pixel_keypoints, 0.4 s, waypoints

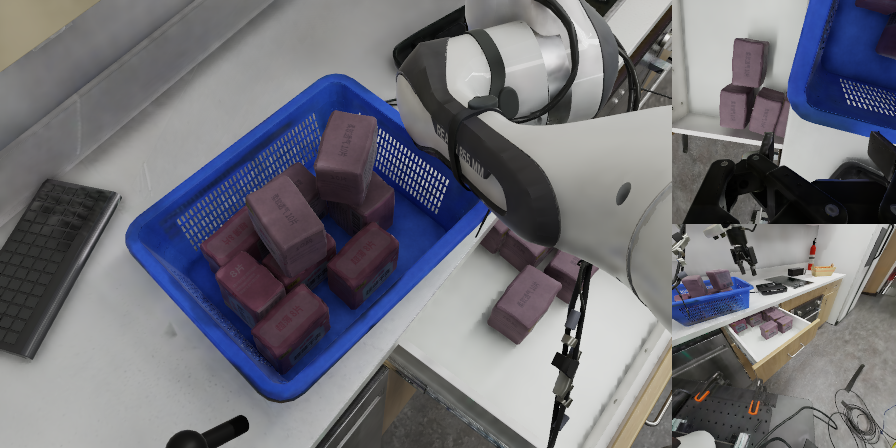R 201 -88 820, 14 44 89, -85 -40 33, 81. Camera 851, -4 -50 -87

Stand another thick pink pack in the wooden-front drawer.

R516239501552361499480345476
